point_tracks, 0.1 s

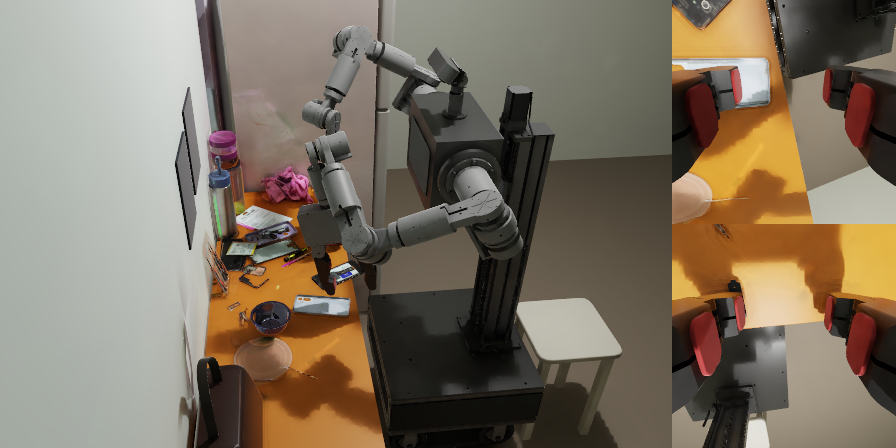R -2 21 2180, 2 75 66, -4 -66 75, 106. L 46 182 1844, 25 81 52, 96 -12 -27, 106. Camera 1273, 0 -83 -56
0: (334.9, 203.8, 2.100)
1: (336.2, 242.2, 2.133)
2: (334.7, 218.2, 2.227)
10: (341.7, 253.4, 1.781)
11: (371.9, 283.2, 1.827)
12: (331.2, 287.1, 1.860)

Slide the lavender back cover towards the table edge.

0: (335.6, 204.1, 2.100)
1: (336.8, 242.5, 2.132)
2: (335.6, 218.6, 2.227)
10: (341.6, 253.5, 1.781)
11: (371.9, 283.3, 1.827)
12: (331.3, 287.2, 1.860)
